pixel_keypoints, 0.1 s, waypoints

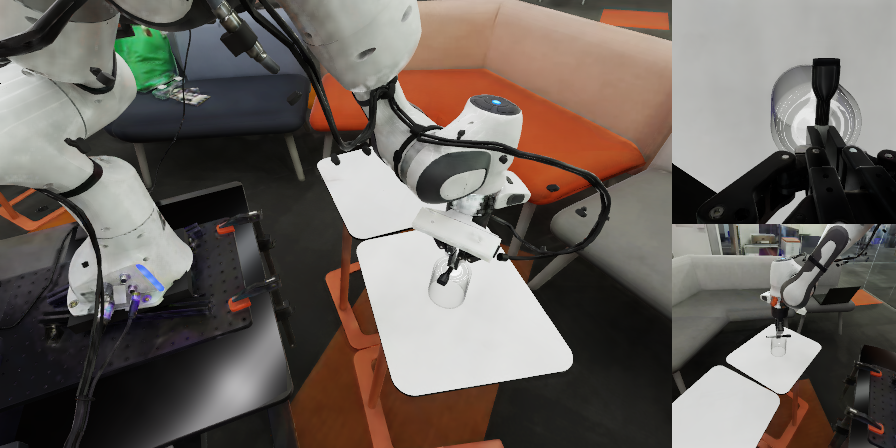R 244 77 729, 7 71 70, -79 -39 48, 10. Camera 695, -7 -71 -70

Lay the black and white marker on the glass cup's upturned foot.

R628499507623563510613556504
